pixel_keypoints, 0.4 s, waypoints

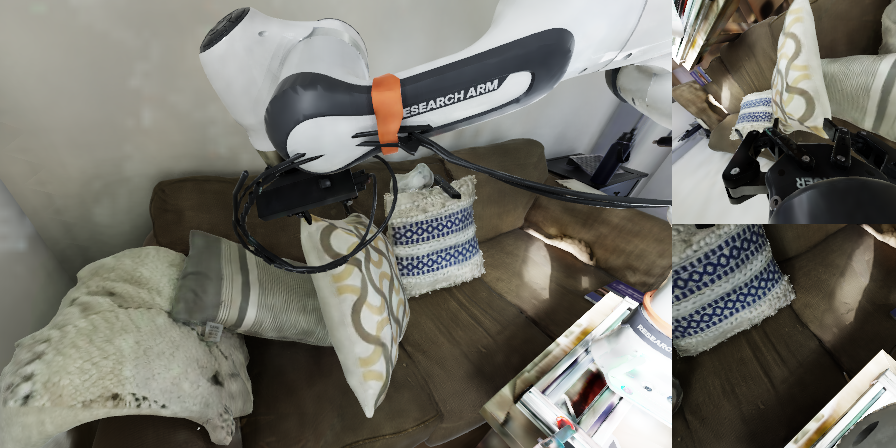R -14 -17 550, 29 53 79, -95 25 18, 78. Camera 986, 4 -83 -56

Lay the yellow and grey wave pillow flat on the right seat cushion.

R446455553494500544447516544
